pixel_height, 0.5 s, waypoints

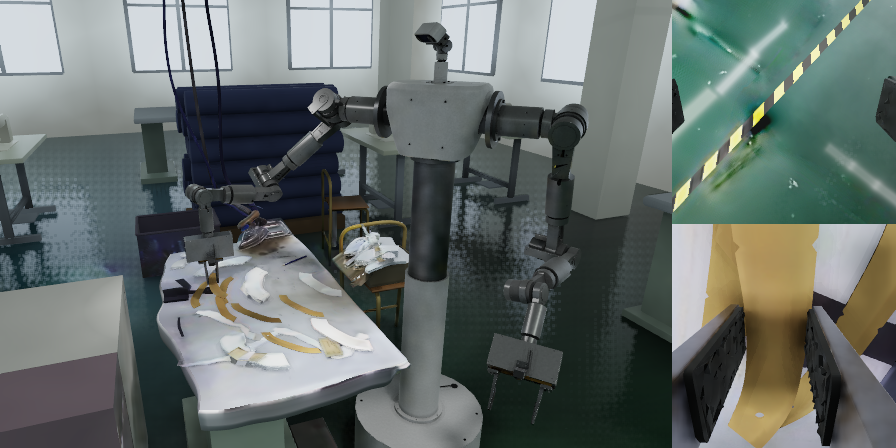R -452 827 1671, 1 100 0, -94 1 -35, 27. L 427 852 1001, -36 70 -61, -86 -1 50, 94. Base. Head -50 50. Camera 877, 0 34 94, 100 0 0

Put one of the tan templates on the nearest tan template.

R259282073500471501473 L511412025500500500500 B500500500
